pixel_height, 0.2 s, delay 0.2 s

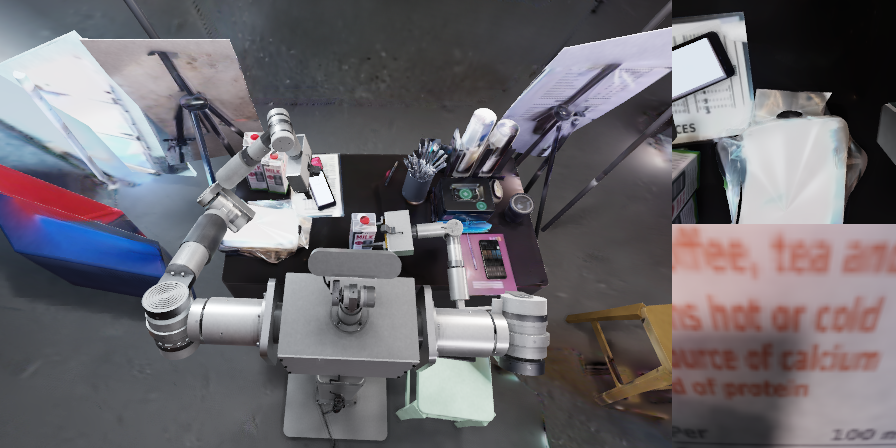R 123 1159 581, -98 18 -2, -2 0 100, 63. L -65 1012 690, 23 97 -2, -5 -1 -100, 79. Camera 1310, 2 88 48, 100 -2 0

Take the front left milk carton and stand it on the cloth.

R391246119500501500491 L289164295499504489501
